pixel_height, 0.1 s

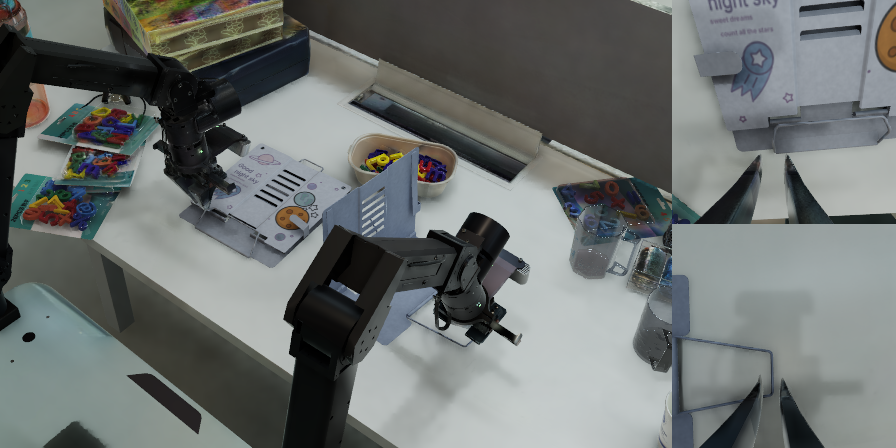R 209 1014 832, 30 90 30, 71 0 -71, 16. L -215 1003 1086, 7 100 6, 74 -1 -67, 20. Camera 1054, 0 70 72, 100 -1 0

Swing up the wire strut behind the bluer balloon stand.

R475327040500499501499 L201201051
